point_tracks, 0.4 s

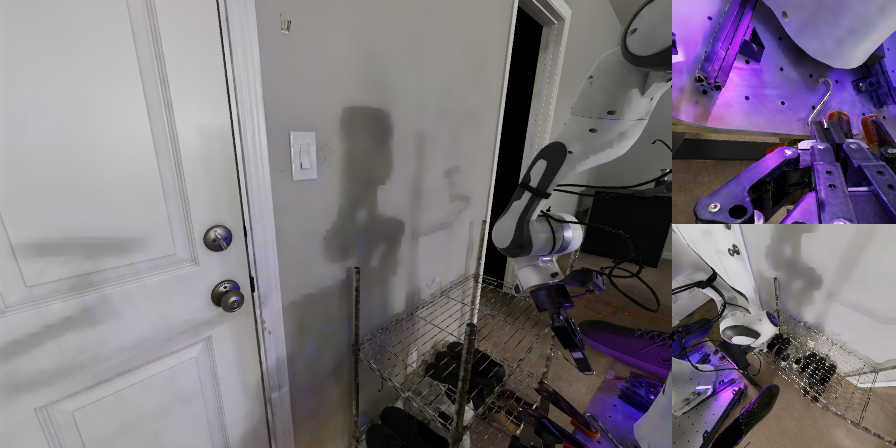R 520 298 564, 7 86 -51, -76 -28 -59, 5. Camera 533, -3 -96 -27
0: (555.4, 307.8, 0.625)
1: (584.7, 365.7, 0.571)
2: (582.0, 366.0, 0.556)

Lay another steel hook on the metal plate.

0: (573.5, 326.8, 0.597)
1: (610.6, 389.6, 0.535)
2: (609.5, 390.1, 0.523)
